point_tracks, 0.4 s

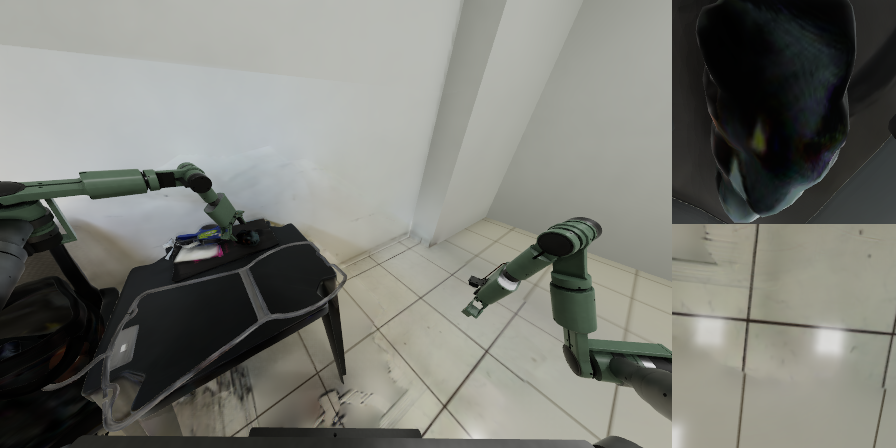R 448 266 624, -1 69 73, 75 -48 46, 75. L -436 34 848, 6 59 80, 15 -80 58, 73. Base. Camera 536, 0 -87 -50
0: (493.3, 288.2, 0.537)
1: (464.7, 314.1, 0.602)
2: (476.9, 294.8, 0.646)
10: (225.3, 214.8, 0.752)
11: (243.9, 223.2, 0.875)
12: (234.7, 240.3, 0.822)
base: (0.000, 0.000, 0.000)

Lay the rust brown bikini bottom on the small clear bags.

0: (493.4, 288.2, 0.536)
1: (464.8, 314.1, 0.602)
2: (476.9, 294.8, 0.646)
10: (215.3, 213.8, 0.737)
11: (235.4, 222.5, 0.861)
12: (225.3, 240.2, 0.805)
